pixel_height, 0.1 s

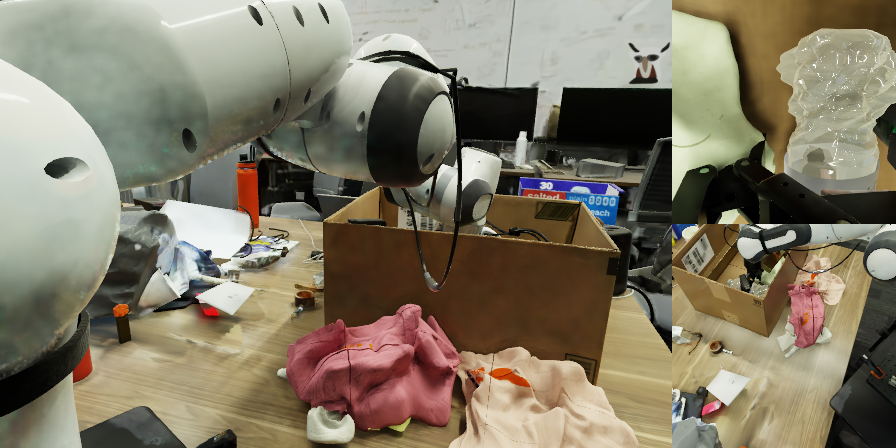R 200 424 843, -20 98 8, -91 -21 35, 87. Camera 469, 0 27 96, 100 0 0

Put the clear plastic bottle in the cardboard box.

R434299077499500500501
